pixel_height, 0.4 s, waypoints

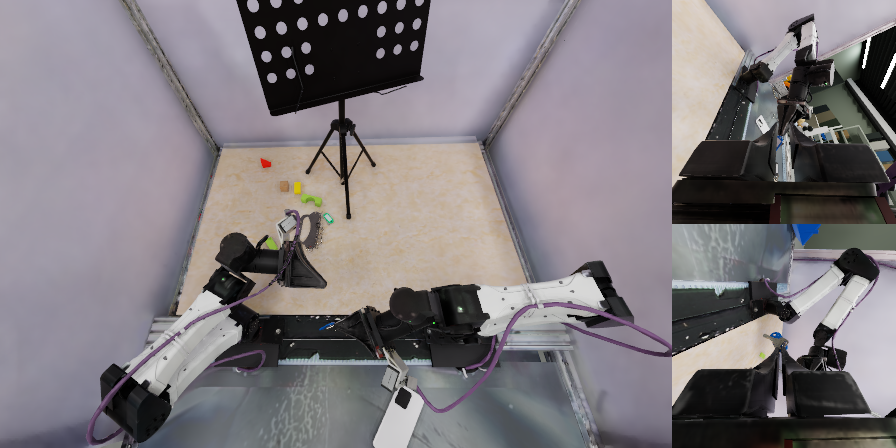R -11 643 89, -84 44 -31, -43 -90 -11, 4. L -57 598 185, 100 -2 -9, -6 -90 -44, 17. Camera 860, -3 87 48, 100 4 0

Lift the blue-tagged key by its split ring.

R341325255513485524496 L310304264483526501499
